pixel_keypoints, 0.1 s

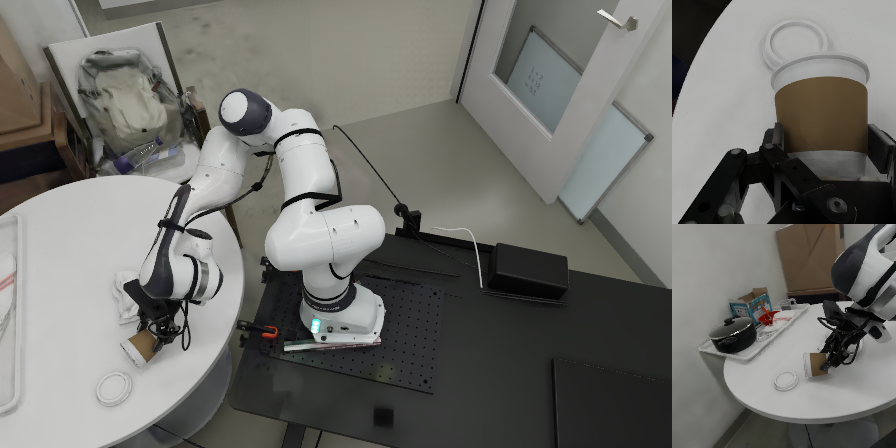R -494 308 1259, -48 84 27, -73 -55 41, 68. Camera 1254, 1 -59 -80

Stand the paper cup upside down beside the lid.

R318619453320685475301656472
